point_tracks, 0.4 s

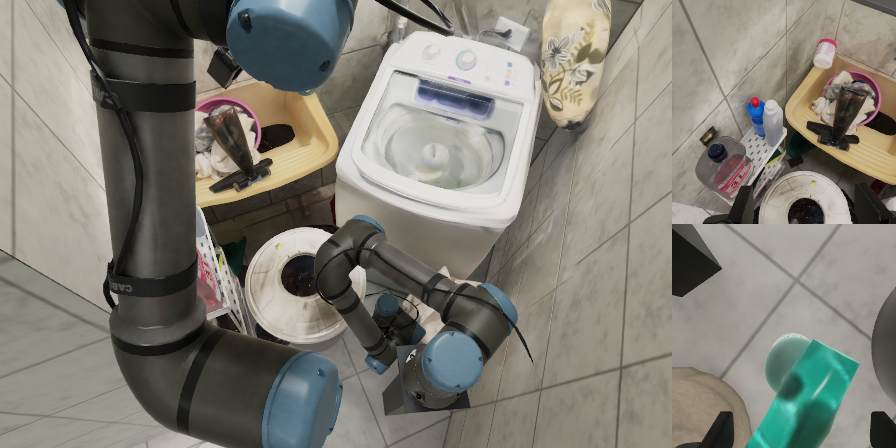R 170 441 1586, -3 55 83, -87 -42 25, 88. L -130 -216 529, -50 11 86, 54 -74 40, 68. Camera 1874, -1 -49 -87
0: (381.6, 322.3, 1.486)
1: (389.7, 339.0, 1.573)
2: (365.9, 326.0, 1.599)
10: (271.8, 14.6, 0.426)
11: (260.0, 46.6, 0.547)
12: (218.5, 84.1, 0.511)

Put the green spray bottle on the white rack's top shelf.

0: (381.5, 322.4, 1.491)
1: (389.6, 339.0, 1.578)
2: (366.0, 326.1, 1.604)
10: (271.6, 14.5, 0.426)
11: (259.8, 46.8, 0.546)
12: (218.7, 84.1, 0.511)
